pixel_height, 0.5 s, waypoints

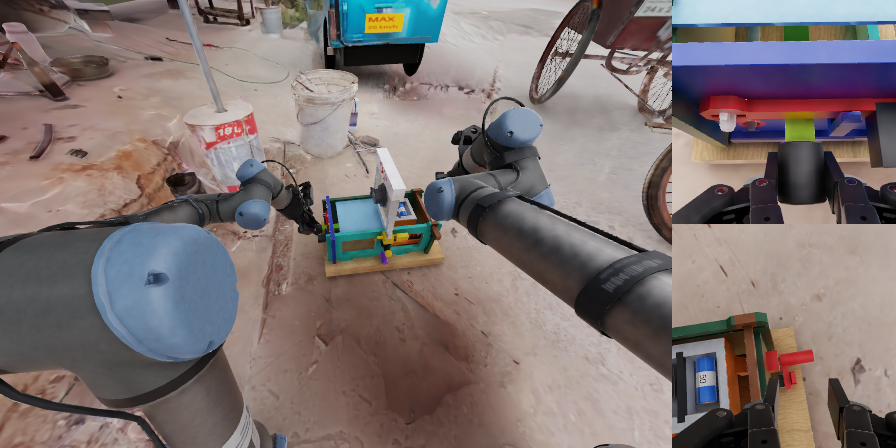R 336 475 562, 5 87 50, 100 -2 -6, 36. L -85 630 539, 52 85 6, 11 0 -99, 31. Camera 750, -2 75 66, 100 3 0

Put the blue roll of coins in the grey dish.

R452186281500500500501 L316228121500500500469
